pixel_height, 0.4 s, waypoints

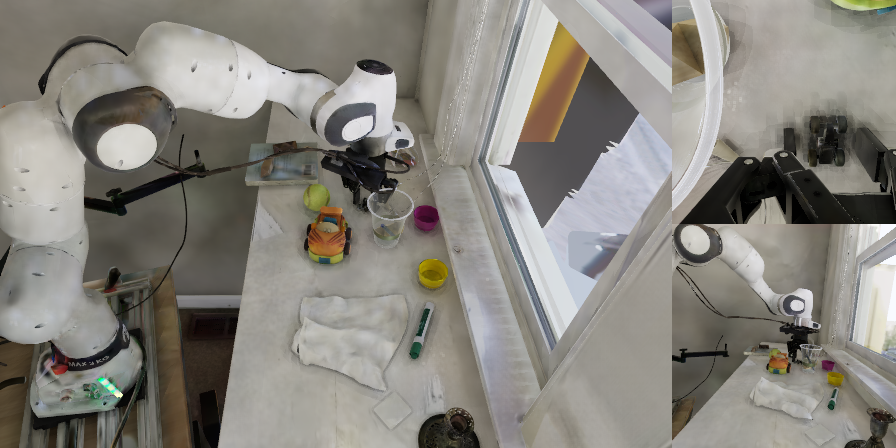R 72 732 795, 0 100 0, -85 0 53, 49. Camera 742, 0 71 70, 100 0 0

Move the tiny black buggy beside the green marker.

R366204011500500501460
